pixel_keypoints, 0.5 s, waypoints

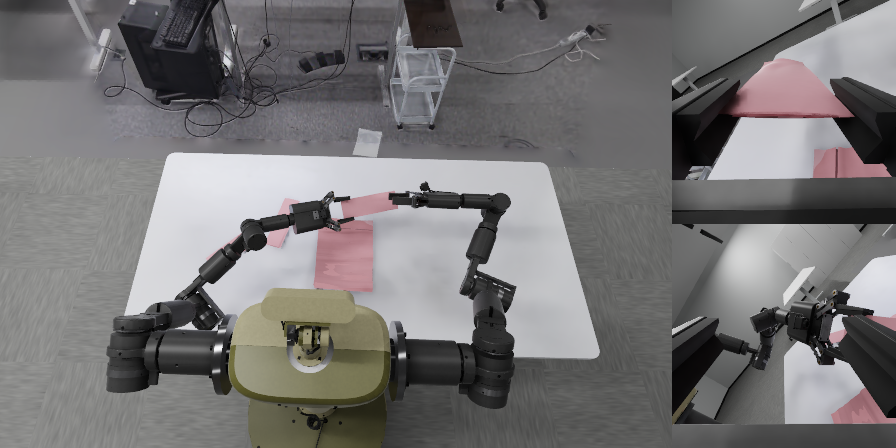R 167 -79 1223, -100 -3 0, 1 -21 98, 76. L 45 -52 1344, 91 -19 36, 19 98 2, 58. Camera 1379, 2 -46 -89

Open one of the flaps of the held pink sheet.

R593464500556465496552459504 L466473503500482505498452506
